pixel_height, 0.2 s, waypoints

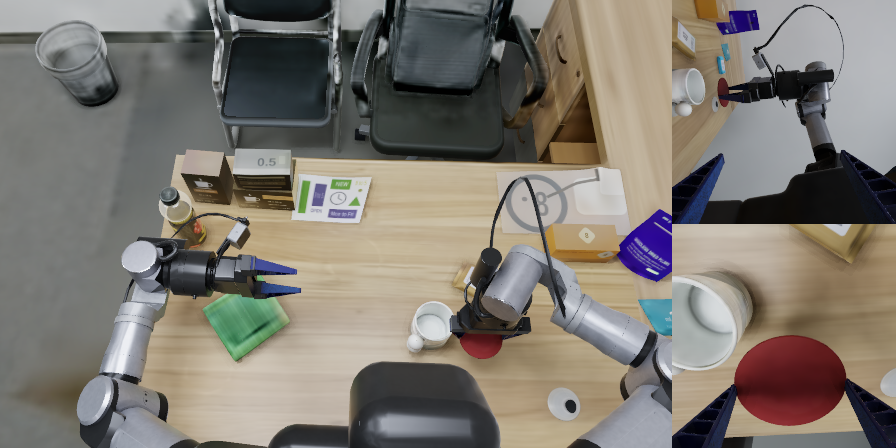R 294 1167 296, 0 100 -1, 100 0 -3, 91. L -91 996 359, 100 0 -3, 0 -100 0, 103. Camera 1301, -1 90 43, 100 1 0

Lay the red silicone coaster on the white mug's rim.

R466325146501500500459 L294280305500500500501
